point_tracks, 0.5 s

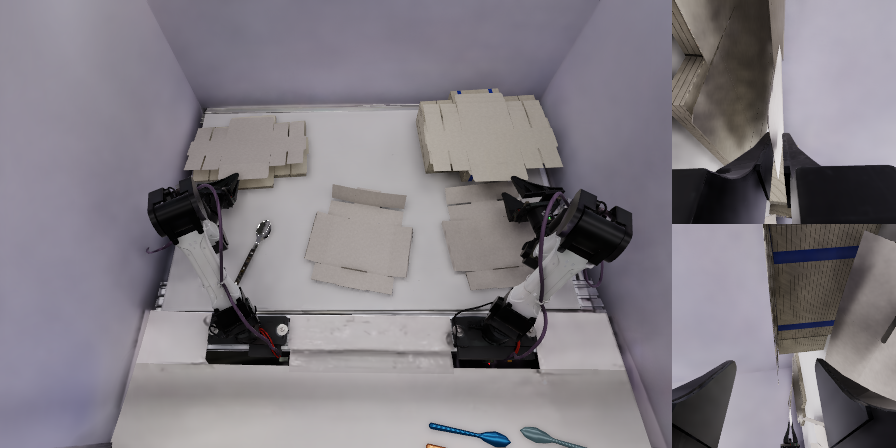R 480 -98 1007, -10 -82 56, 3 56 83, 66. L -304 -137 1101, 10 -82 56, -5 -57 -82, 9. Camera 964, -4 -46 -88
0: (529.9, 224.3, 0.940)
1: (518.5, 177.5, 0.971)
2: (506.9, 197.7, 1.042)
10: (222.9, 210.0, 1.033)
11: (232.5, 174.5, 1.089)
12: (235.2, 181.0, 1.113)

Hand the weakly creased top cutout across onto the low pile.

0: (528.8, 220.9, 0.945)
1: (517.8, 174.3, 0.975)
2: (506.2, 194.4, 1.047)
10: (222.6, 200.2, 1.008)
11: (235.9, 174.9, 1.098)
12: (238.7, 187.8, 1.120)
